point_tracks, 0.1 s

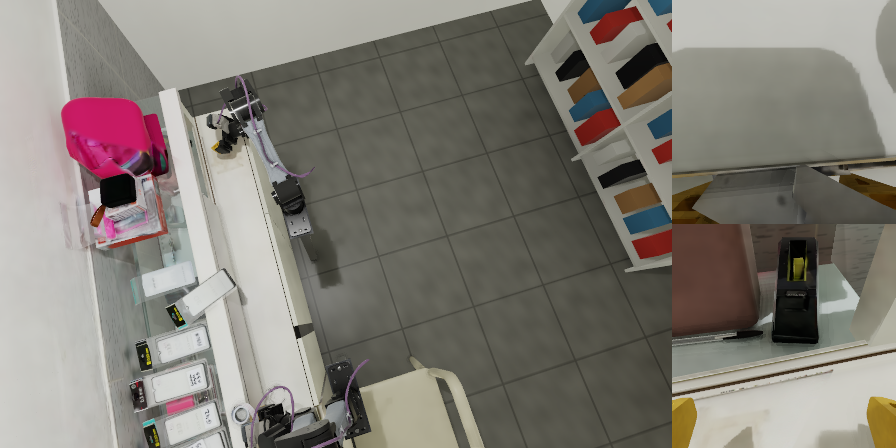R -468 -334 1448, -92 20 35, -11 -96 26, 85. L -231 608 1146, -69 30 66, -22 -95 21, 44. Camera 1418, 0 -24 -97
0: (239.8, 128.0, 1.406)
1: (214.2, 149.4, 1.434)
2: (213.6, 124.8, 1.462)
10: (283.7, 426.1, 1.067)
11: (258.2, 412.8, 1.153)
12: (262.0, 435.3, 1.140)

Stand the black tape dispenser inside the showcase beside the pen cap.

0: (239.4, 127.0, 1.403)
1: (213.6, 148.3, 1.431)
2: (213.1, 123.5, 1.458)
10: (283.3, 426.6, 1.064)
11: (257.8, 415.9, 1.148)
12: (261.8, 437.2, 1.134)
